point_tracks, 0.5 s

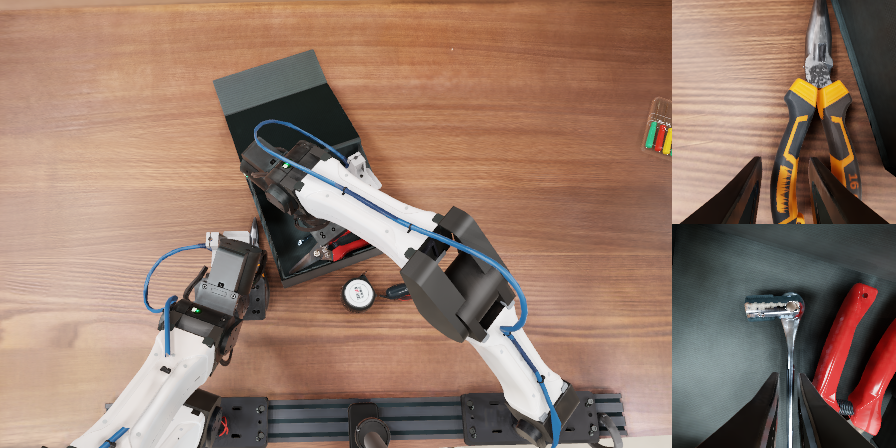R -7 -10 953, 21 16 96, 57 78 -26, 13. L -157 99 920, -2 -13 99, 100 -1 2, 32. Camera 935, 1 -29 -96
0: (313.4, 204.0, 0.837)
1: (325.9, 210.2, 0.957)
2: (337.2, 225.6, 0.949)
10: (226.4, 305.8, 0.801)
11: (255.1, 285.3, 0.921)
12: (222.7, 285.7, 0.920)

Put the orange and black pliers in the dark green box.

0: (305.2, 193.0, 0.777)
1: (318.7, 200.4, 0.897)
2: (330.6, 216.6, 0.889)
10: (227.3, 307.6, 0.809)
11: (245.7, 287.4, 0.928)
12: (233.4, 287.5, 0.928)
